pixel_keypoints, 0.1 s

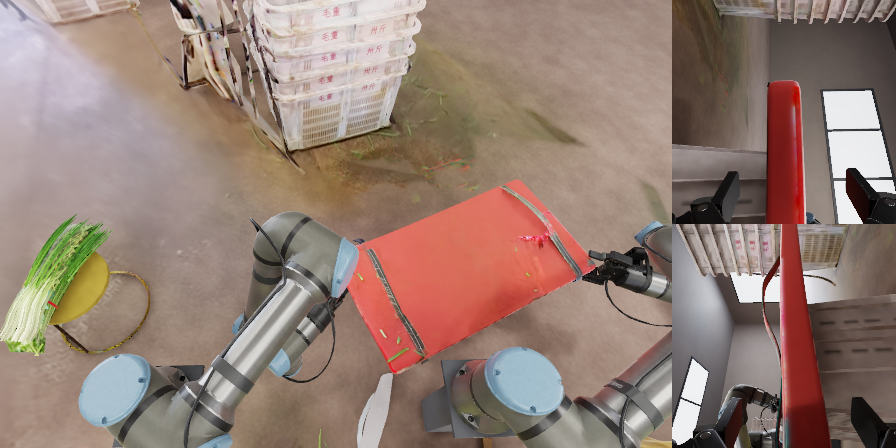R 732 109 1124, -93 -33 19, -2 54 84, 87. L 42 153 1070, 63 -65 44, 2 -54 -84, 87. Camera 970, 3 -54 -84

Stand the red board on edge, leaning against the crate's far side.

R784575500748547516736562485 L488626500516572517514587484
